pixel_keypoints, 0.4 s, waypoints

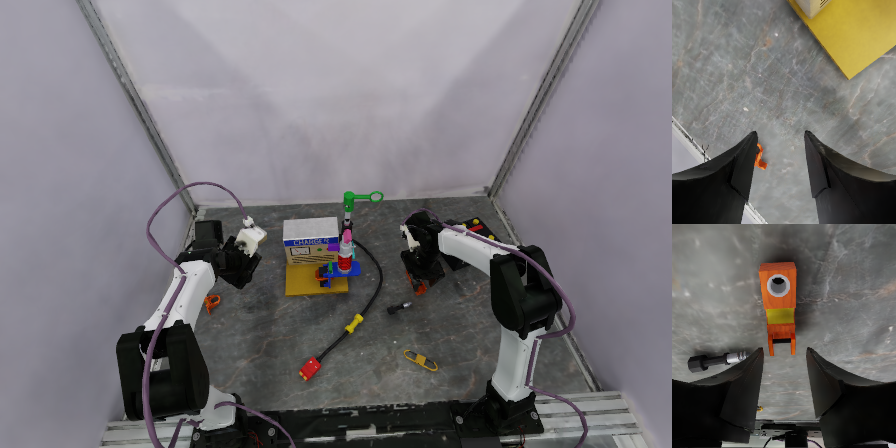R 262 180 960, 1 52 85, 97 -22 12, 45. L -263 135 890, 24 10 97, 81 53 -25, 51. Camera 893, -2 -66 -76

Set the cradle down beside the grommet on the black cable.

R595560505572588504595579507 L377571559397608533382579544
